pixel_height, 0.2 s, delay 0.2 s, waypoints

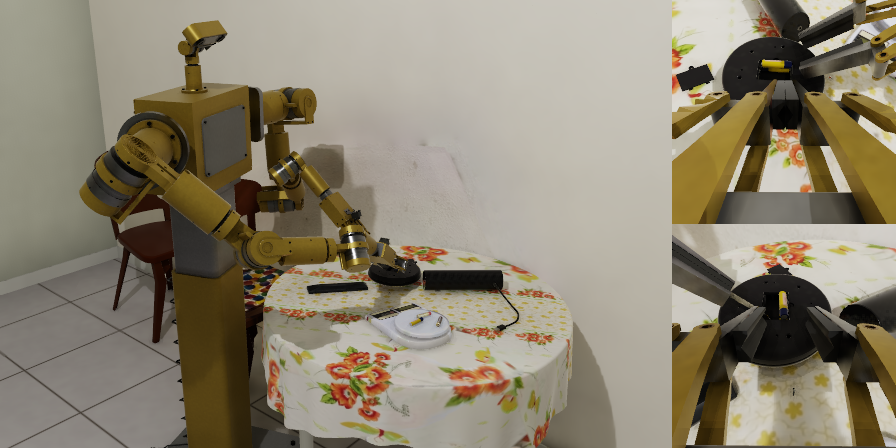R 171 814 1859, 36 57 74, 90 0 -43, 43. L 118 800 1921, 63 69 -34, -40 -8 -91, 1. Camera 875, 0 34 94, 100 0 0

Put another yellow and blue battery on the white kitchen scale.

R394266063502501500496 L375255075501500500499
